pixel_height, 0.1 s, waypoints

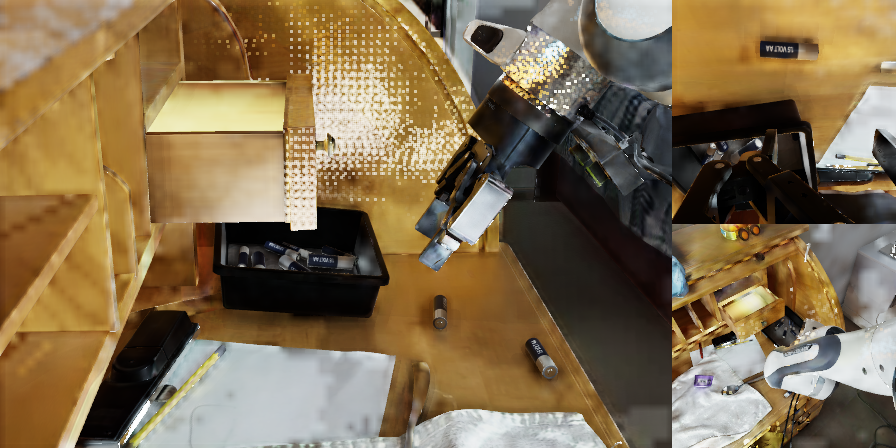R 86 306 724, -54 84 2, -4 0 -100, 67. Camera 396, 0 37 93, 100 0 0

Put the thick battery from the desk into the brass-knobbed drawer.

R429252080500501499499
